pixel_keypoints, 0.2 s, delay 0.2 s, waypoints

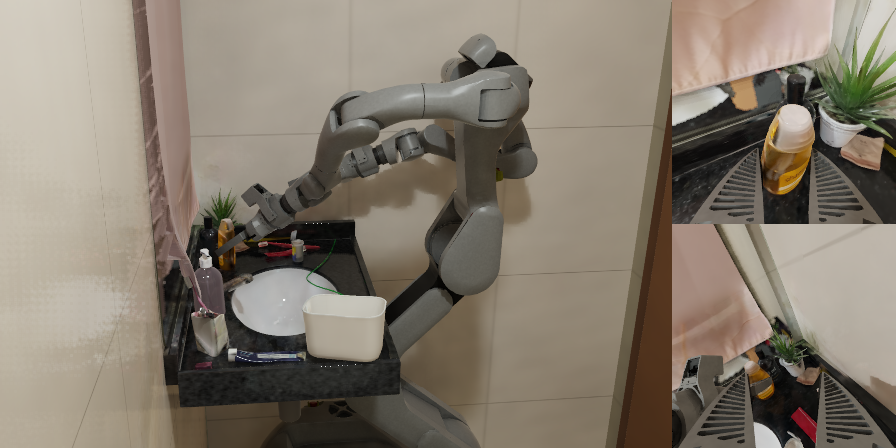R -109 -109 2119, -92 34 18, 21 4 98, 90. L -305 64 2074, -73 48 48, 37 -31 87, 63. Camera 836, 0 -94 -34

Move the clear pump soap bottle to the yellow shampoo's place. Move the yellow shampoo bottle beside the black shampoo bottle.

R501420500457439497467445501 L421505501402525507382546495
